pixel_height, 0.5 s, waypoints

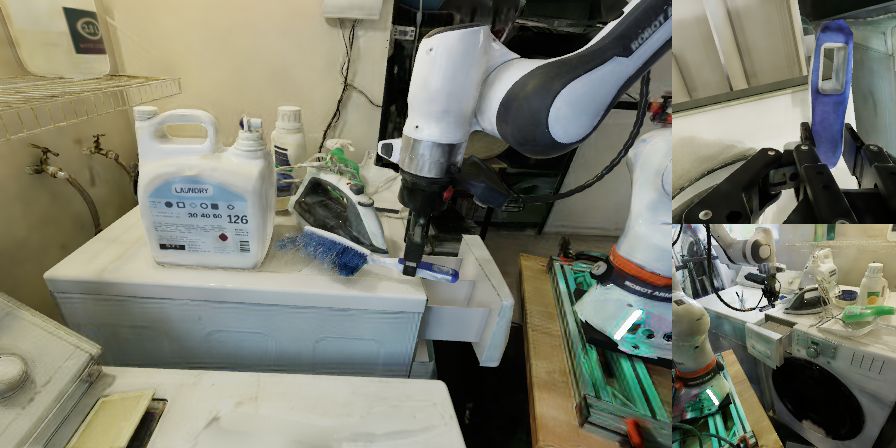R 139 314 451, -1 100 0, -26 0 -96, 26. Camera 485, 2 47 88, 100 -4 0

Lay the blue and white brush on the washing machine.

R405274151500499500474
